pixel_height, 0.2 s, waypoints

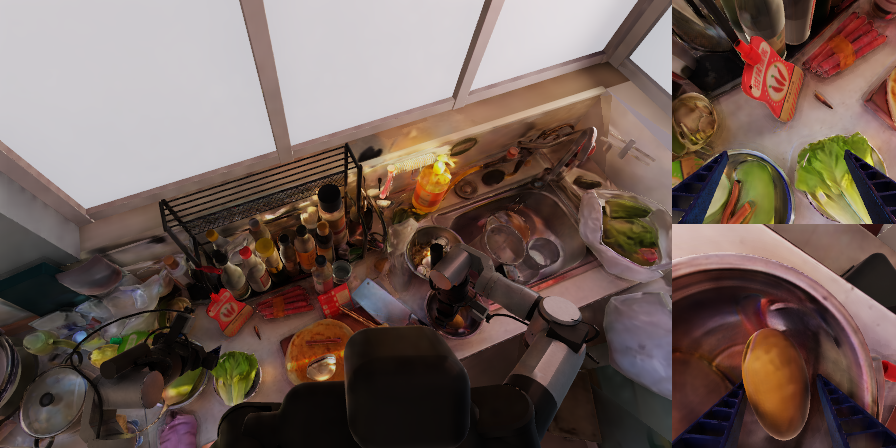R 336 1172 265, 21 92 -32, -60 -14 -79, 58. L -372 1000 177, 17 84 52, 94 2 -35, 103. Camera 1202, -1 89 46, 100 2 0

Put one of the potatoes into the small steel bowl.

R449320029500500500499
